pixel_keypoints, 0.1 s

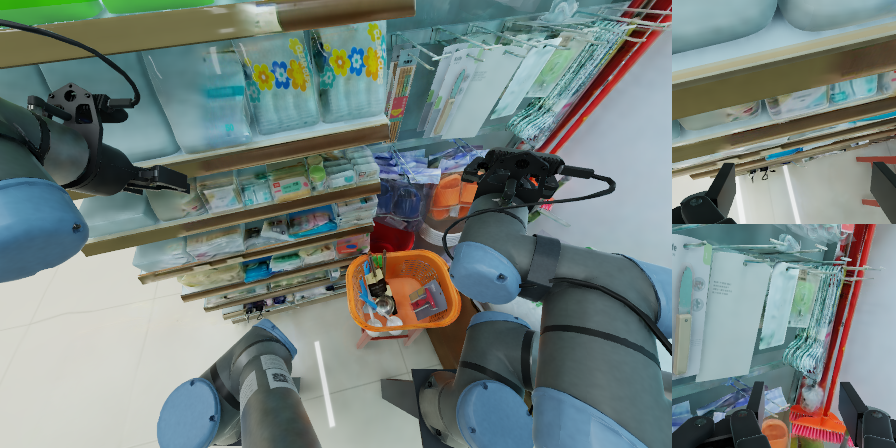R 348 -131 446, 54 -65 53, 83 31 -46, 53. L -341 -68 450, 0 8 100, 100 -2 1, 88. Camera 1617, -2 -55 -83

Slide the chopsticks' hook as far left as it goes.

R657463566655389495690400517
